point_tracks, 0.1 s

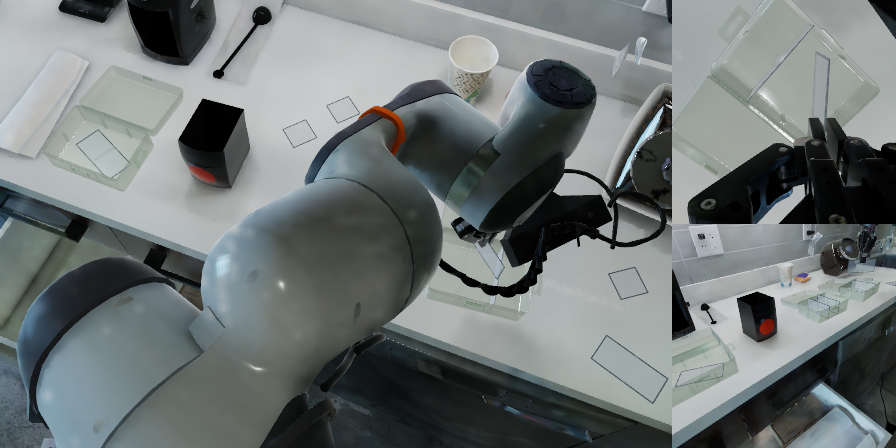R 217 18 895, 1 44 90, -90 40 -19, 5. Camera 962, 0 -45 -89
0: (503.9, 196.4, 0.788)
1: (491.8, 232.8, 0.898)
2: (477.3, 239.6, 0.893)

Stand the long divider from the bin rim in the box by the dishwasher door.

0: (499.1, 197.4, 0.792)
1: (485.3, 234.5, 0.901)
2: (473.8, 240.0, 0.897)
